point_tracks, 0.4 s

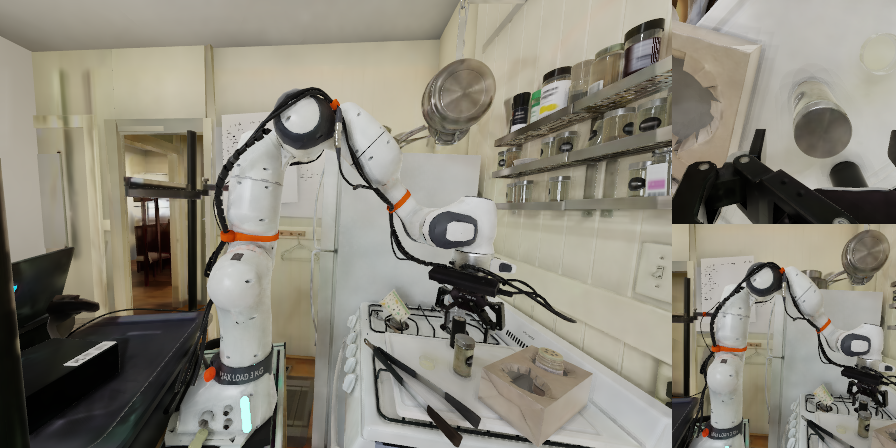R 332 282 552, -4 100 8, -65 -9 76, 87. Camera 483, 5 -100 -8
0: (469.2, 288.3, 0.542)
1: (489.8, 344.3, 0.512)
2: (443.8, 324.5, 0.592)

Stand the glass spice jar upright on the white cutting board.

0: (472.1, 264.9, 0.538)
1: (492.2, 320.2, 0.507)
2: (445.6, 303.1, 0.588)
